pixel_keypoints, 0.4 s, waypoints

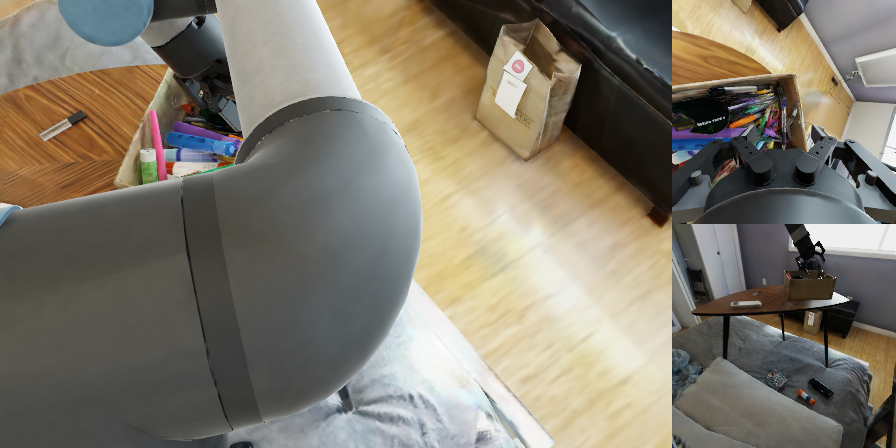R -87 -124 818, 54 58 60, 72 4 -69, 85. Camera 788, 0 -49 -87

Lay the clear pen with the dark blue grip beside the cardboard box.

R377230518424341499459336535
